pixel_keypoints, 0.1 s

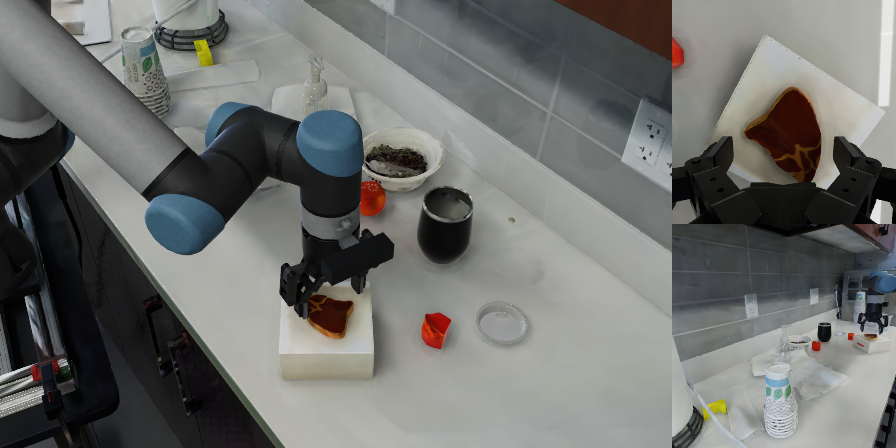R -8 105 1076, -1 71 70, -85 36 -38, 82. Camera 925, 0 -71 -70

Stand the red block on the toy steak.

R516498481540571480486609484
